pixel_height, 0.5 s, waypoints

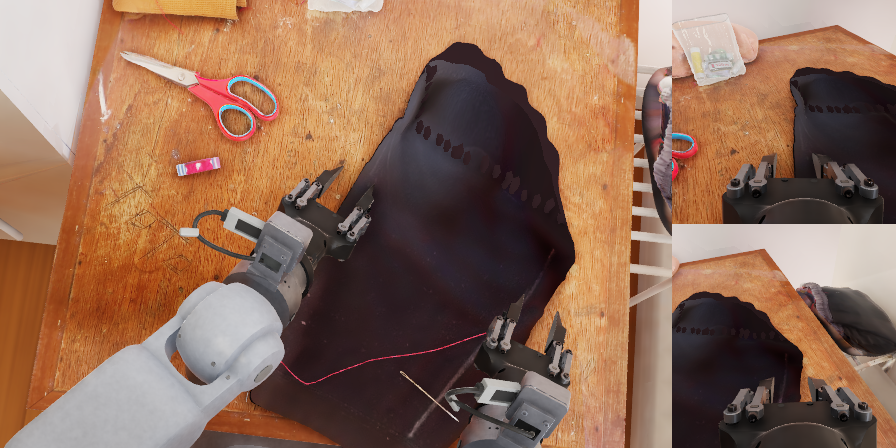R 215 1054 149, 32 66 68, 90 1 -44, 39. L 21 1099 304, 42 61 67, 85 -1 -52, 41. Camera 1118, 0 97 23, 100 0 0

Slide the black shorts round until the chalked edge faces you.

R543303096506449498501 L355182014500500500459
